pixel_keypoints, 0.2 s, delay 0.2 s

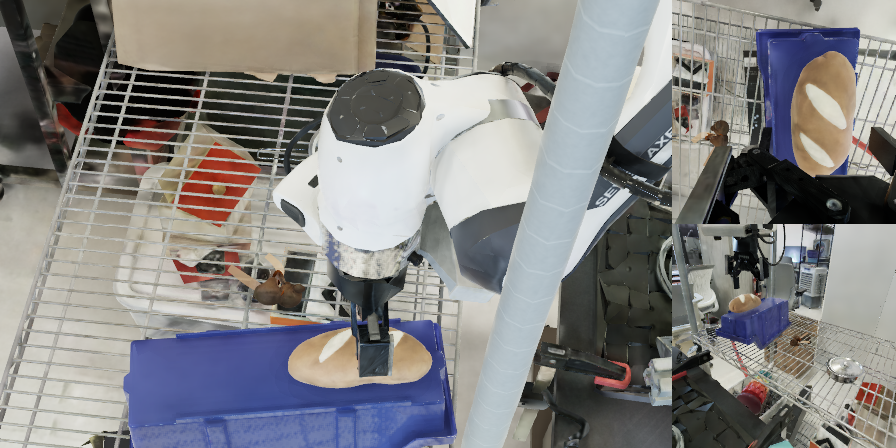R 29 104 1043, 0 55 83, 7 83 -55, 84. Camera 1130, 0 -55 -84

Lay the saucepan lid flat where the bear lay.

R524414557519462547527571556
